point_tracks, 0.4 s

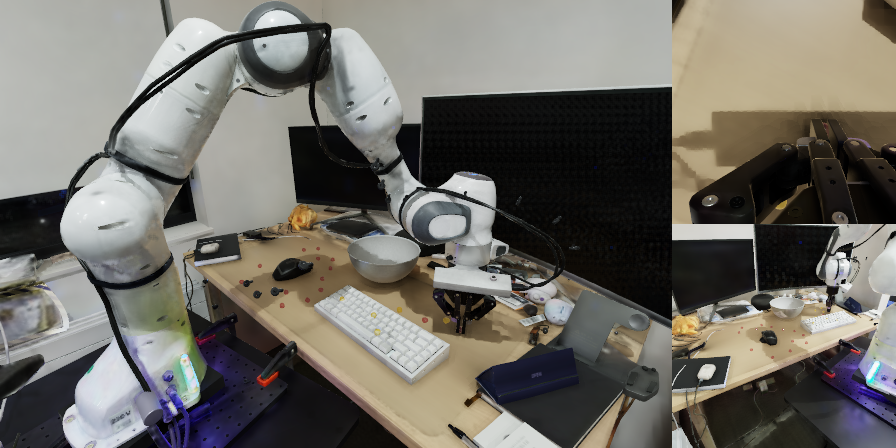R 281 231 770, 4 94 34, -94 -8 34, 8. Camera 503, -4 -94 -34
0: (465.7, 279.6, 0.729)
1: (467.7, 327.8, 0.765)
2: (454.4, 325.5, 0.774)

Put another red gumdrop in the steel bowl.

0: (450.6, 234.8, 0.744)
1: (451.3, 284.0, 0.782)
2: (442.2, 282.7, 0.789)
